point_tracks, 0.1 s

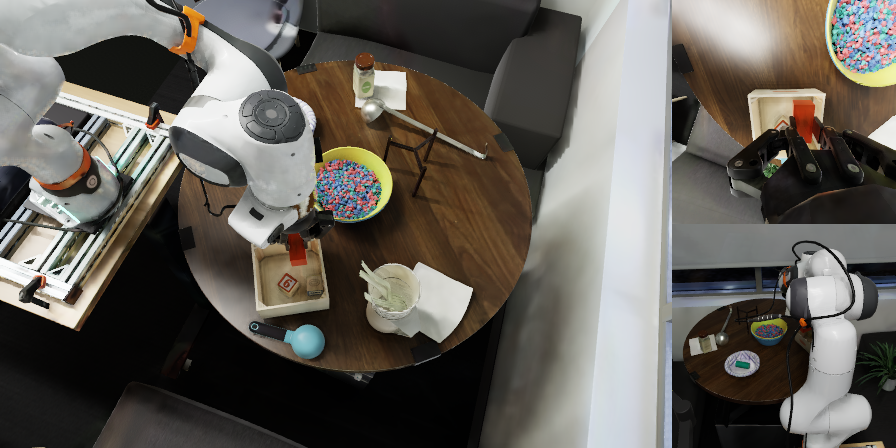R -71 33 766, -1 44 90, 99 -11 6, 28. Camera 817, 1 -44 -90
0: (290.4, 211.4, 0.658)
1: (282.6, 244.1, 0.765)
2: (309.7, 240.9, 0.768)

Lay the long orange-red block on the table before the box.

0: (286.8, 208.8, 0.659)
1: (287.5, 241.0, 0.767)
2: (298.6, 239.5, 0.768)
